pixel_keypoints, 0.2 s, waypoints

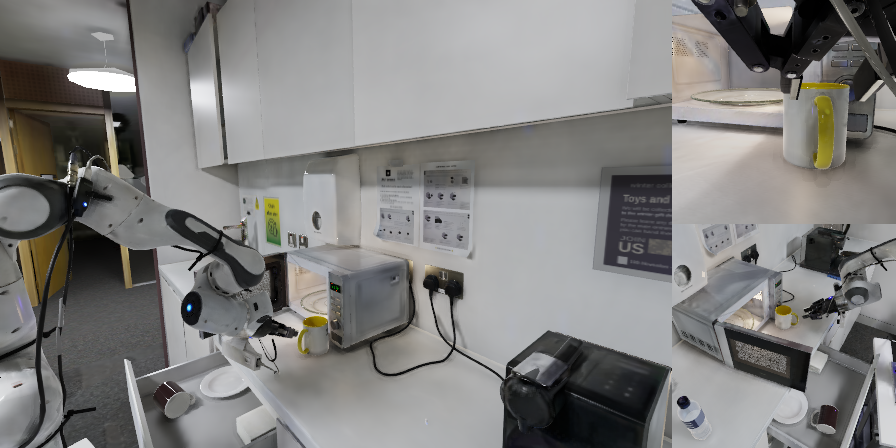R -140 316 969, 52 40 75, 80 8 -59, 46. Camera 556, -2 -99 -15

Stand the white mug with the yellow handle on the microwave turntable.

R427650498448657495462665500
